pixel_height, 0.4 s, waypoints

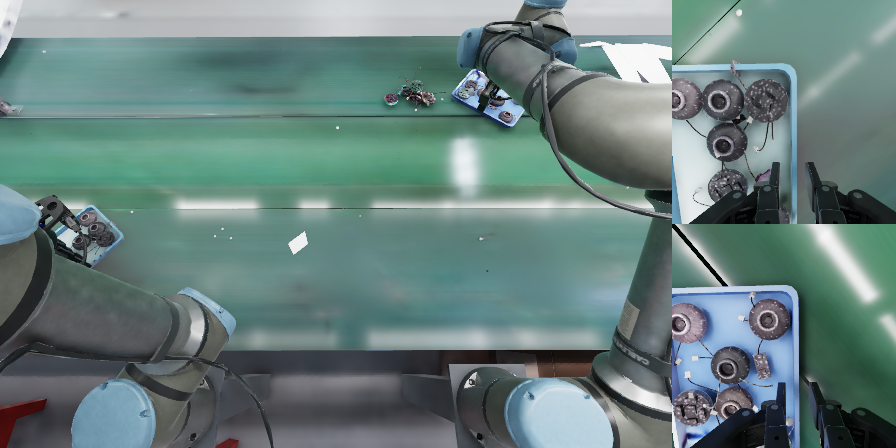R 434 719 701, 0 100 0, -63 1 -78, 25. L -593 719 219, 0 100 0, 77 0 -64, 26. Camera 759, 0 91 40, 100 0 0

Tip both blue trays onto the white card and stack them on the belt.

R481110018499500501475 L086266020500499500474
